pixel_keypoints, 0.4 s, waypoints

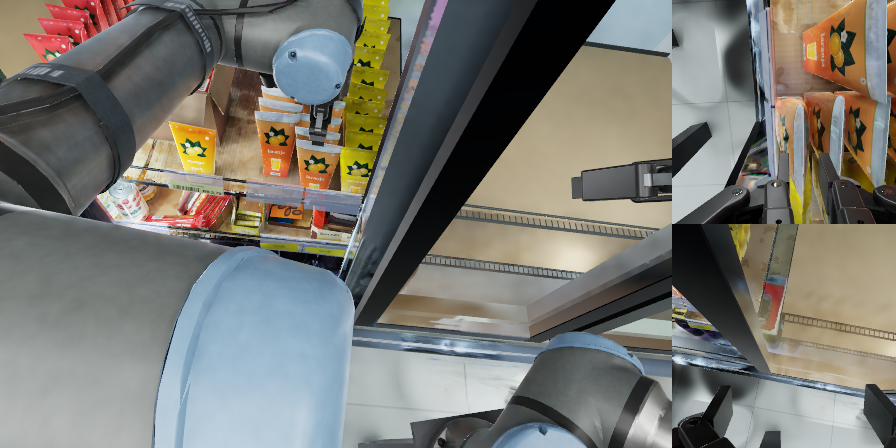R 282 -38 430, -13 -2 99, 99 -6 13, 87. L -29 -156 740, -10 45 88, 11 -88 46, 22. Camera 1007, 11 -46 -88

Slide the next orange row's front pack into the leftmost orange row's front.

L487316549483375540481399544
